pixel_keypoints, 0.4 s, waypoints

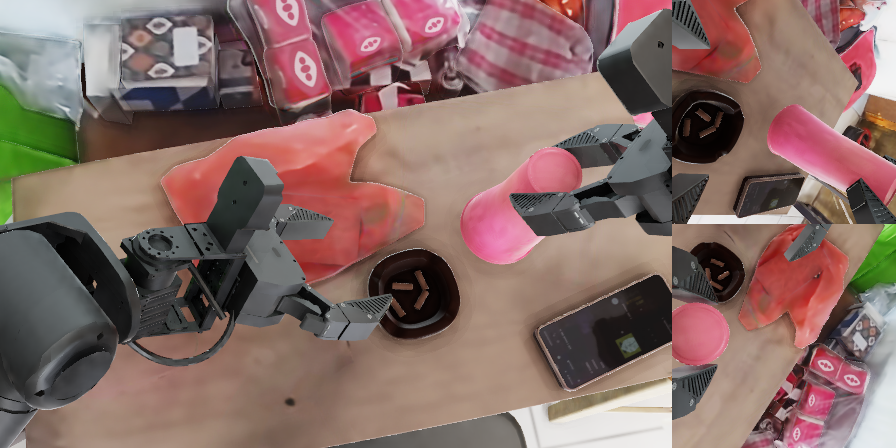R 193 -40 619, -38 -1 92, 66 -71 27, 58. L 32 43 706, 73 -2 69, 52 67 -53, 108. Camera 782, 0 -28 -96

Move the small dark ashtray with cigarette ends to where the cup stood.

R803425493687472505726401493 L525604547593683595557526544
